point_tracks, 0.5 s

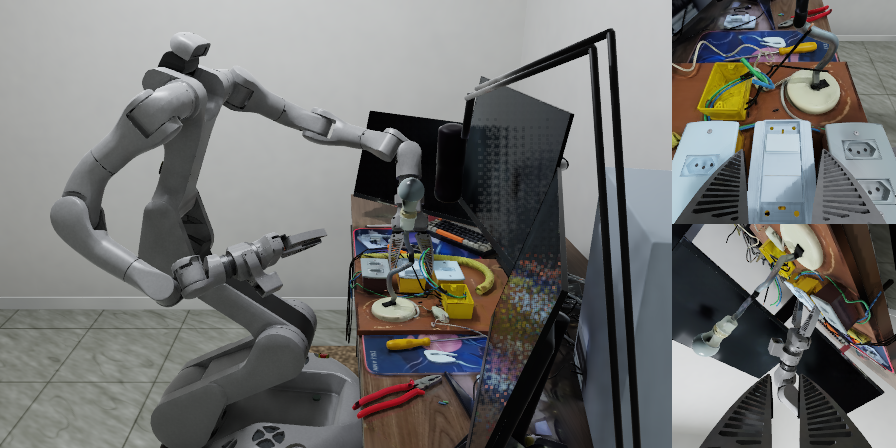R -45 33 1518, 83 -27 48, -34 43 83, 34. L 208 129 1662, 0 97 -23, -100 0 0, 96. Base. Camera 760, 0 -94 -34
0: (276.1, 251.0, 1.460)
1: (321.5, 232.6, 1.495)
2: (314.7, 241.5, 1.540)
10: (410.2, 228.2, 1.689)
11: (390.4, 270.4, 1.662)
12: (432.3, 270.6, 1.662)
base: (0.000, 0.000, 0.000)

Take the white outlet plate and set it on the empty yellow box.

0: (276.1, 251.0, 1.460)
1: (321.5, 232.5, 1.495)
2: (314.5, 241.7, 1.541)
10: (408.4, 209.3, 1.702)
11: (387.6, 250.5, 1.674)
12: (430.0, 251.3, 1.674)
